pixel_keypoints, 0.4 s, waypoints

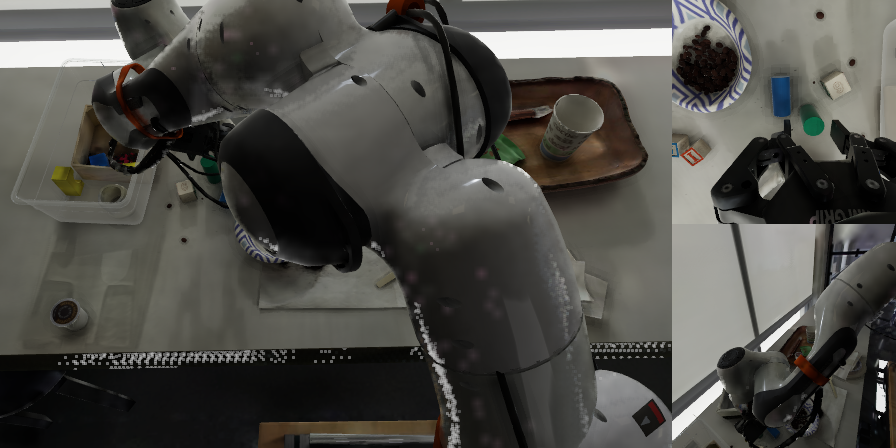R -235 -124 942, 3 48 88, -97 -20 14, 51. Camera 870, -1 -46 -89

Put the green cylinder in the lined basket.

R351333513385401514352392511
